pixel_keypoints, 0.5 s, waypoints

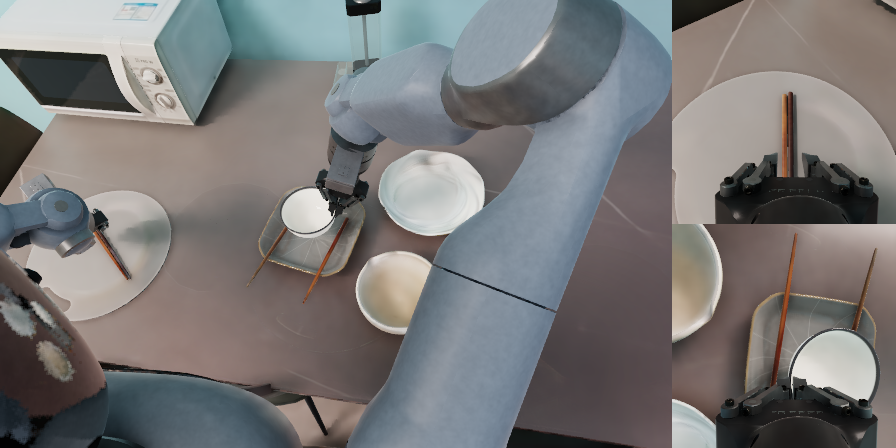R -3 -19 911, -13 49 86, -96 -28 1, 3. L -525 20 1017, -28 10 96, 75 -59 28, 27. Camera 858, -11 -54 -84

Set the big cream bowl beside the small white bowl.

R601455366583512382574508382 L247507501271503502250525500
